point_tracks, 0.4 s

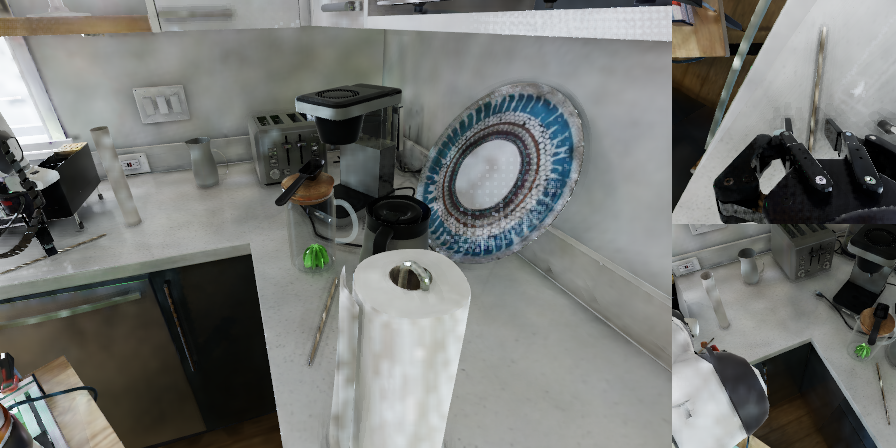R -729 61 884, 4 87 50, -74 -31 59, 45. Camera 514, -2 -86 -51
0: (25.9, 206.1, 0.825)
1: (52.1, 252.8, 0.865)
2: (45.5, 243.8, 0.904)

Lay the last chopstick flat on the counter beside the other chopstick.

0: (26.8, 206.7, 0.835)
1: (52.2, 252.7, 0.877)
2: (46.2, 243.5, 0.915)
